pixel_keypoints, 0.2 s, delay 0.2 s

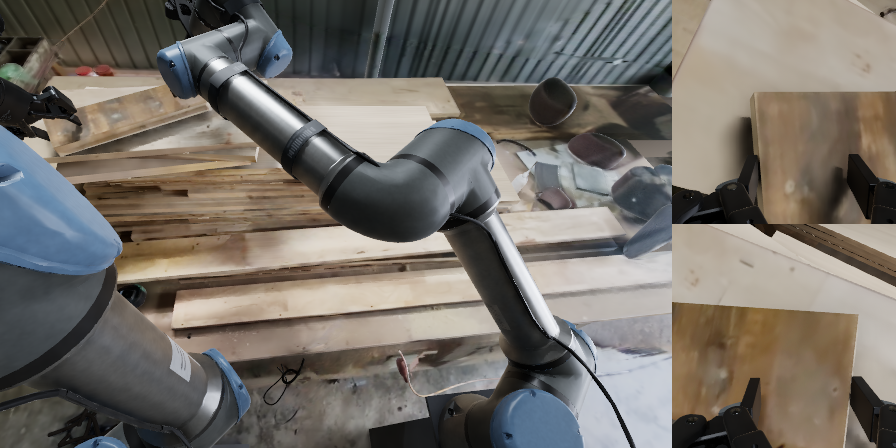R -351 -316 759, -58 34 74, 65 -35 68, 62. L -574 -201 669, -5 5 100, 86 -50 7, 62. Camera 849, 9 -56 -82

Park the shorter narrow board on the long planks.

R364246492334303495364300490 L173319498245342498212367499
